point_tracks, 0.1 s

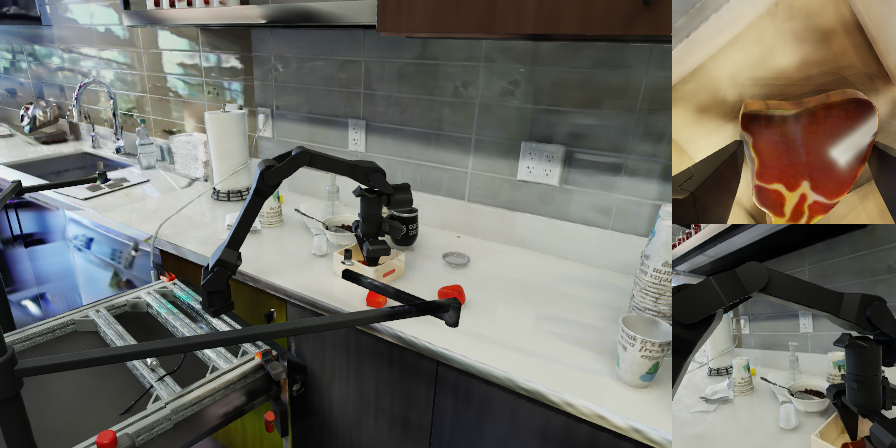R 88 102 1289, 0 93 37, 17 37 -92, 62. Camera 616, 0 -93 -38
0: (370.4, 220.4, 1.244)
1: (365.8, 255.9, 1.326)
2: (372.8, 269.4, 1.251)

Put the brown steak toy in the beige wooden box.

0: (370.3, 222.3, 1.246)
1: (366.0, 258.0, 1.326)
2: (372.5, 270.8, 1.255)
